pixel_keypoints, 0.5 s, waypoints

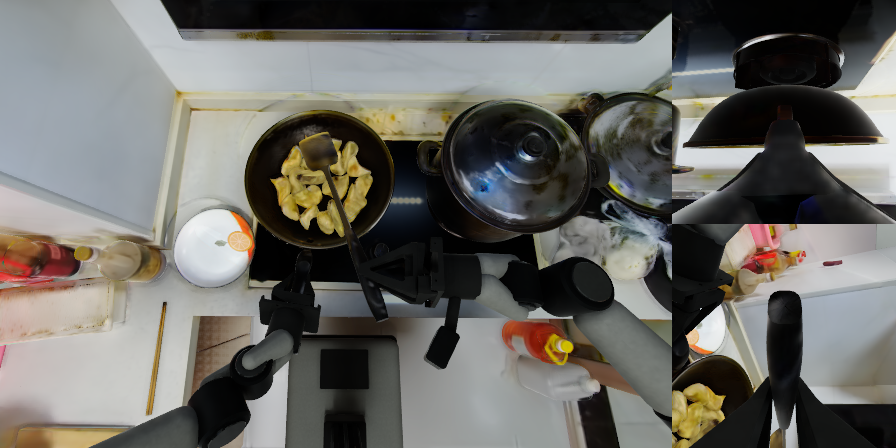R 44 64 397, -98 -2 22, -18 -45 -87, 14. L -69 106 568, 12 -59 80, -99 -16 3, 26. Camera 763, 0 -25 -97

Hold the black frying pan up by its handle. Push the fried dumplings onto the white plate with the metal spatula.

R626578500532574485531568516 L449661508448575504481583503
